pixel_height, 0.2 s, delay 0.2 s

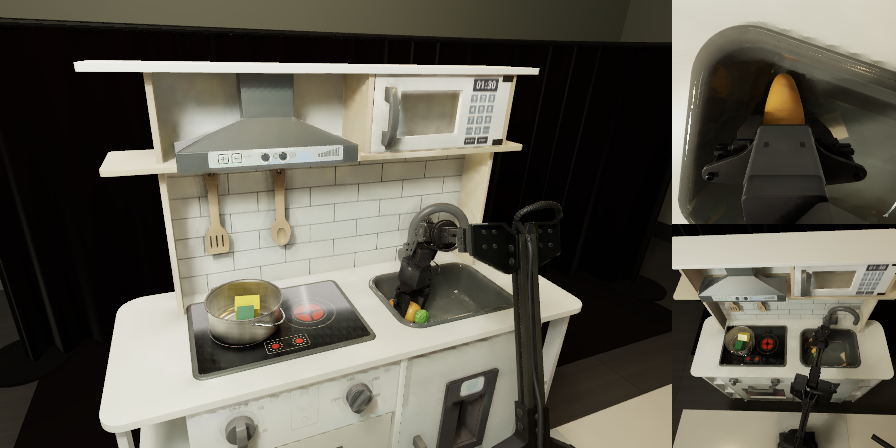R 151 450 680, -15 99 0, 78 12 62, 37. Camera 416, 1 38 93, 100 -2 0

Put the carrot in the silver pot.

R409289010503491498463
